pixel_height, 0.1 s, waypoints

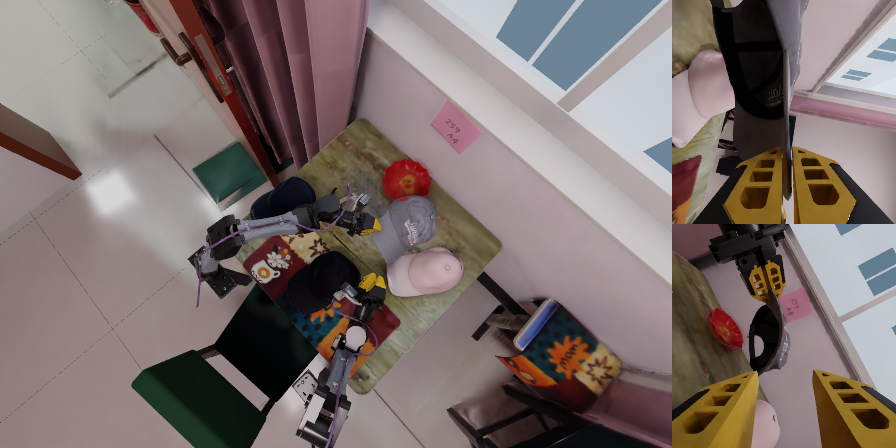R 115 1018 79, 36 -16 92, 33 -90 -29, 41. L 123 998 236, 96 11 -25, 15 -98 15, 4. Camera 1256, -1 97 24, 100 1 0

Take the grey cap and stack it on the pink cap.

R379269258509502499501 L380229281497511483496
